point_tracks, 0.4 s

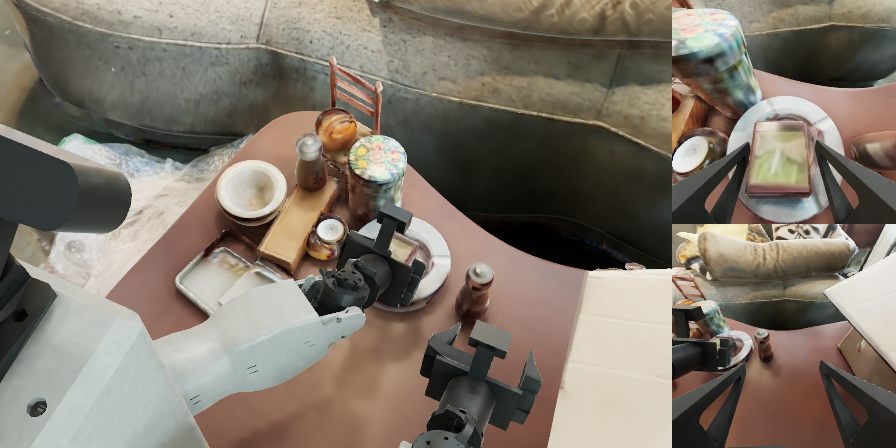R 193 150 970, 42 -51 75, 90 35 -26, 89. L 87 47 1191, 39 -25 88, 87 42 -27, 77. Camera 1095, -2 -53 -85
0: (463.4, 413.4, 0.880)
1: (450.4, 328.8, 0.984)
2: (534.7, 363.4, 0.956)
10: (364.9, 280.0, 1.084)
11: (422.3, 269.2, 1.178)
12: (365.6, 241.7, 1.204)

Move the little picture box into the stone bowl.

0: (462.4, 411.4, 0.881)
1: (449.6, 327.0, 0.985)
2: (533.8, 361.5, 0.957)
10: (367.4, 279.5, 1.090)
11: (407.5, 260.3, 1.191)
12: (384.2, 249.0, 1.202)
